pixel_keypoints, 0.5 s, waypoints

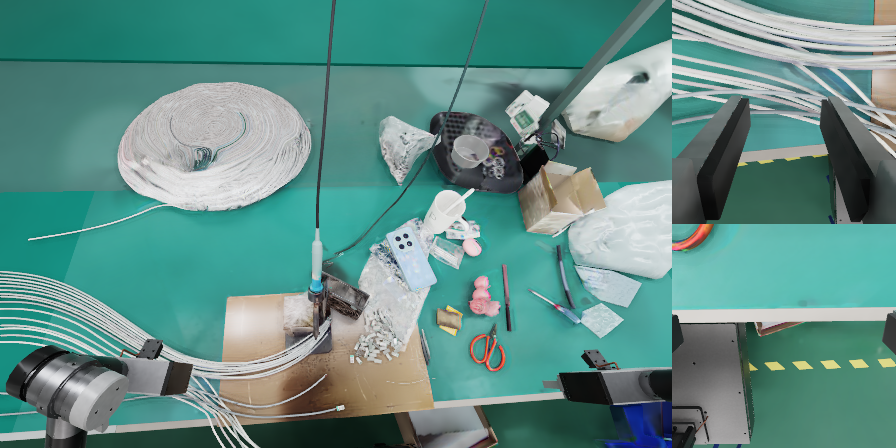R 462 314 607, -7 44 89, 100 -2 8, 82. L -323 284 578, -6 45 89, 100 9 2, 28. Camera 773, 6 -45 -89

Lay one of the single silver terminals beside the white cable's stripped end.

R787739500708739500756734500 L403740506426749496408727513
